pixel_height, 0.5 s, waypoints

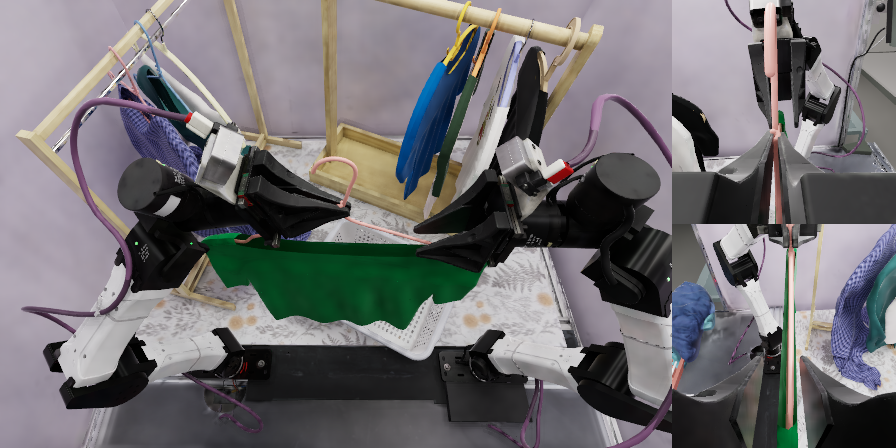R 109 415 233, -100 2 4, 4 5 100, 31. L -2 363 247, 95 -31 -7, -7 1 -100, 5. Camera 961, -1 85 52, 100 1 0

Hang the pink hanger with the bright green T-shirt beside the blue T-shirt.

R409233540505503501500 L338206599500502499495
